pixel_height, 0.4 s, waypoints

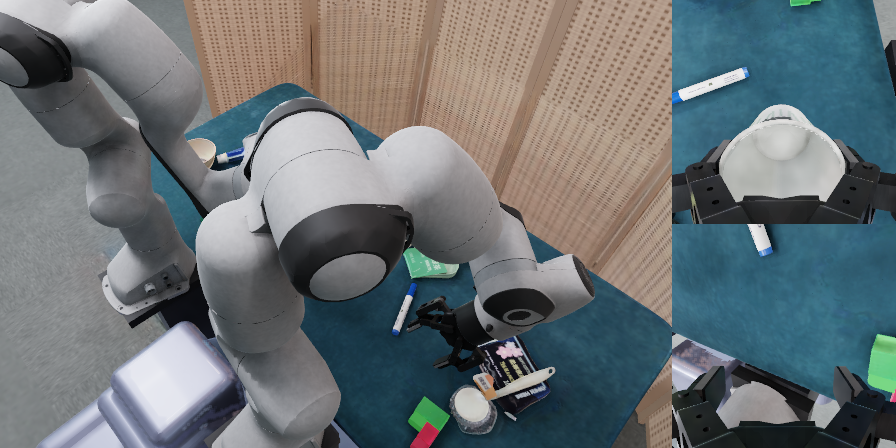R 171 868 410, -61 79 3, 60 49 -64, 76. L -15 864 576, 40 82 -42, -73 0 -69, 66. Camera 1010, 0 77 63, 100 0 0

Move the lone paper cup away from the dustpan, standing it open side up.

R440380118472493481499 L327293112525497524499
